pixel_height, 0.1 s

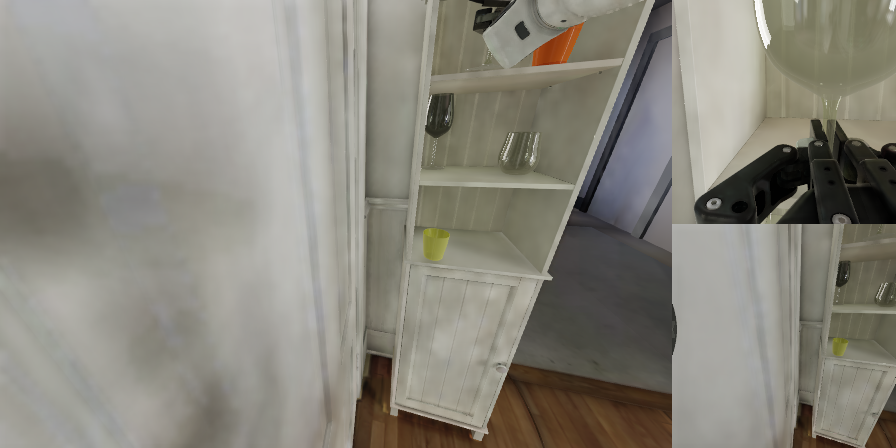R 322 -183 560, 14 -12 98, 99 -1 -14, 9. Camera 382, -1 38 92, 100 3 0

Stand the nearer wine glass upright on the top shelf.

R484034564501498499491
